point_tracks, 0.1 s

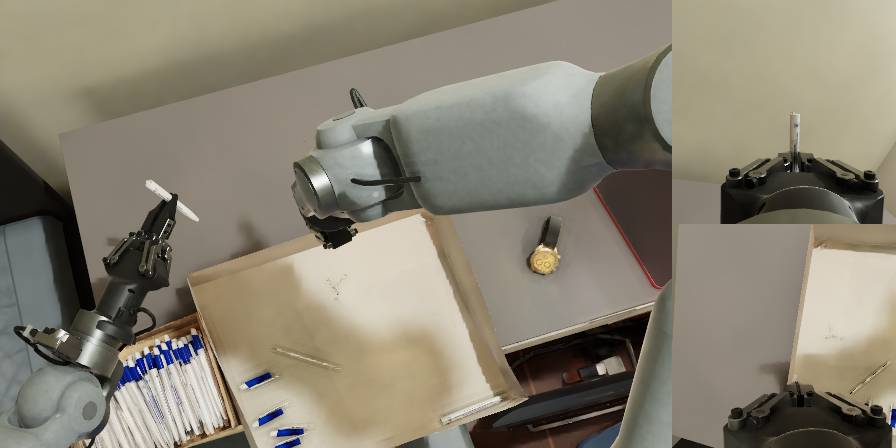R -32 0 1061, -19 16 97, 46 89 -6, 3. L -214 -30 1081, 37 -88 28, 81 16 -56, 9. Camera 1248, 0 -26 -96
0: (327.6, 206.4, 0.945)
1: (306.3, 215.7, 1.062)
2: (314.6, 231.7, 1.061)
10: (129.7, 284.2, 1.047)
11: (178.8, 202.1, 1.073)
12: (163.0, 198.8, 1.090)

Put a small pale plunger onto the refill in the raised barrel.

0: (303.3, 193.6, 0.921)
1: (277.8, 206.6, 1.036)
2: (282.8, 221.8, 1.034)
10: (129.6, 284.2, 1.047)
11: (176.2, 201.6, 1.076)
12: (165.4, 199.3, 1.087)
